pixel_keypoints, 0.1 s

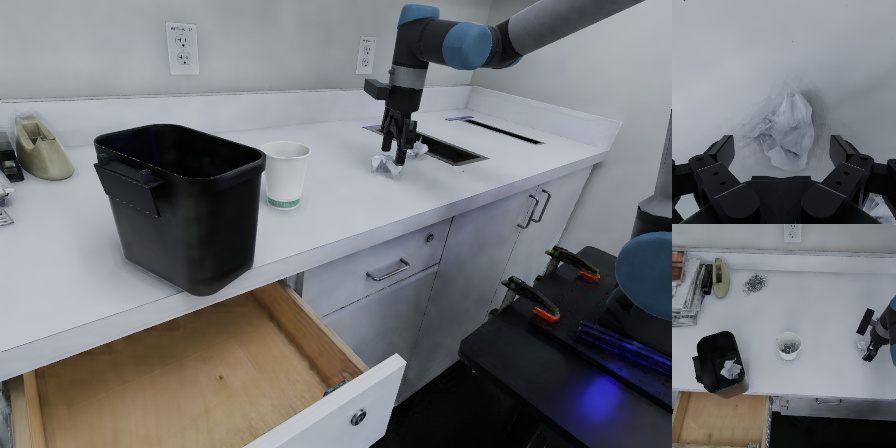R 131 -159 885, -11 87 49, -21 -50 84, 85. Camera 329, 11 -87 -49

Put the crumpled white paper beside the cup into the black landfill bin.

R565330510563421505548396511
